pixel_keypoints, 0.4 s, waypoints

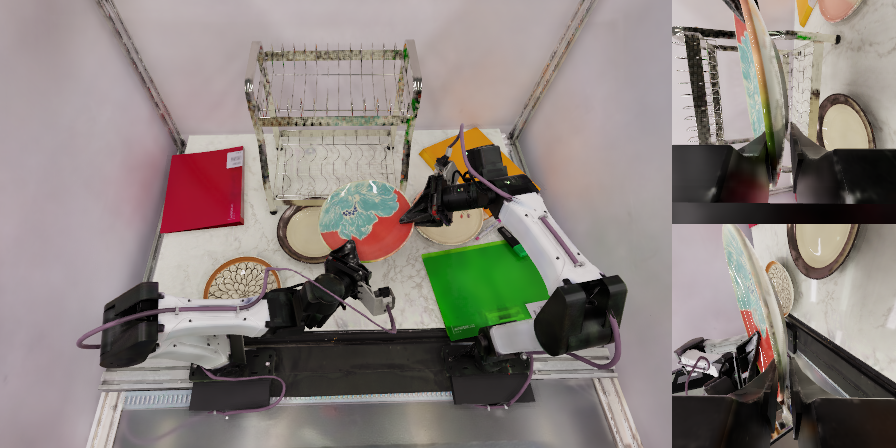R 160 -13 843, -81 10 57, 55 45 70, 10. L 37 55 835, 59 -55 58, 3 74 67, 13. Camera 970, -1 -52 -85

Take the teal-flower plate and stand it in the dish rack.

R624482502565481488577501514 L482588498516540493516531503
